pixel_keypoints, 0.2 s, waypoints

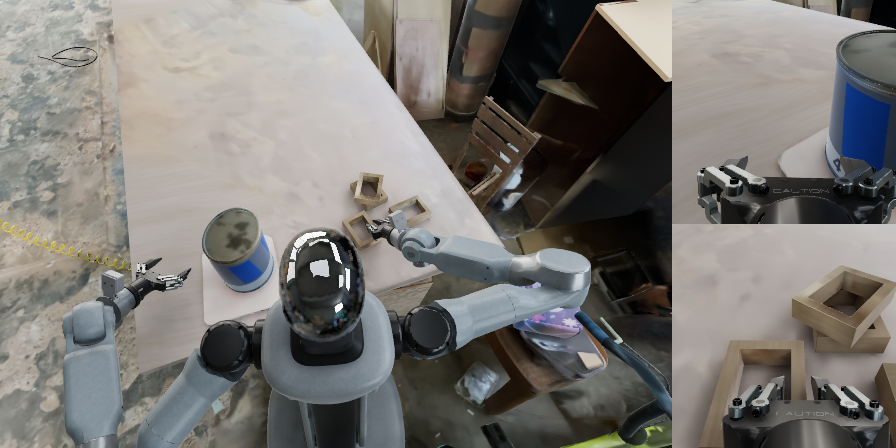R 122 -3 1291, -37 -22 90, 87 -42 25, 30. L -476 117 1084, 29 -37 89, 94 29 -19, 101. Camera 1937, -1 -52 -86

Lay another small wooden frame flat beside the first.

R554507481529502481543490484
